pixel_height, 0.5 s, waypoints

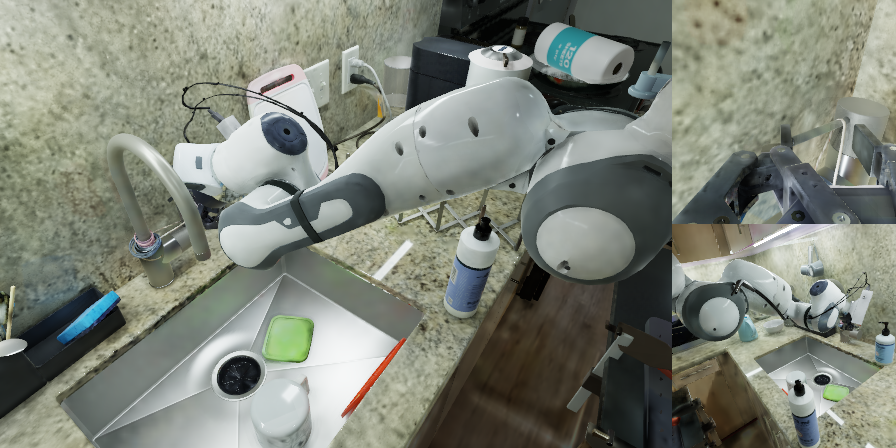R -291 504 629, -66 66 36, 58 75 -31, 50. Camera 795, 0 65 76, 100 0 0

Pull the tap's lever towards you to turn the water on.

R193218278497500496499
